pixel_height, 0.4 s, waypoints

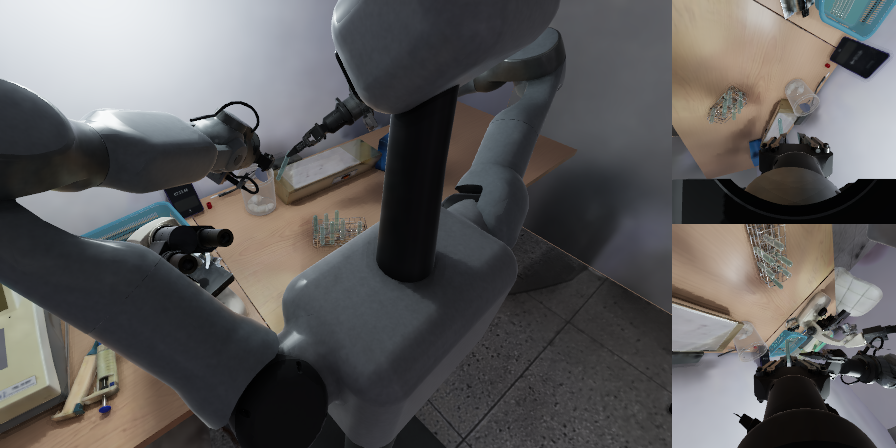R -124 493 796, -81 48 -33, 4 -53 -85, 10. L -176 482 751, 11 64 76, -84 -34 42, 28. Camera 733, 0 69 73, 100 0 0

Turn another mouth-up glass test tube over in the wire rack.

R276150262484523502490 L267160251500499500501
